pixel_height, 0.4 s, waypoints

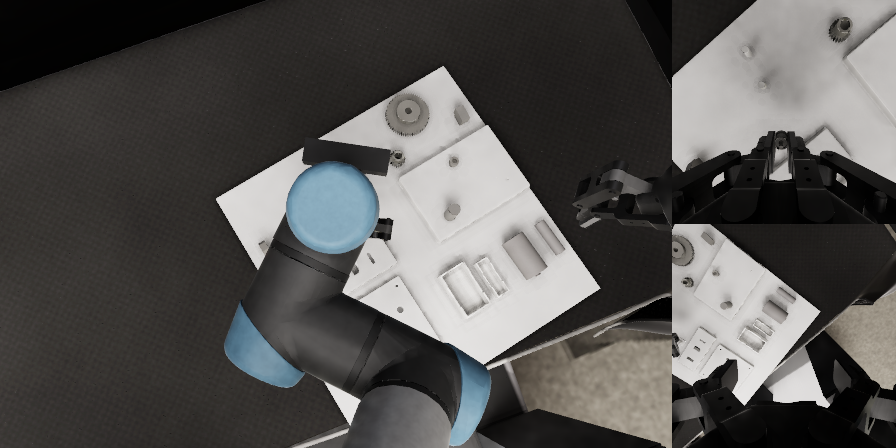R 269 534 103, -1 100 -3, 93 0 -37, 85. L 5 769 159, 3 99 15, 99 0 -15, 11. Camera 833, 0 98 21, 100 0 0

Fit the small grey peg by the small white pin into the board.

R637234299 L339226065501500500489
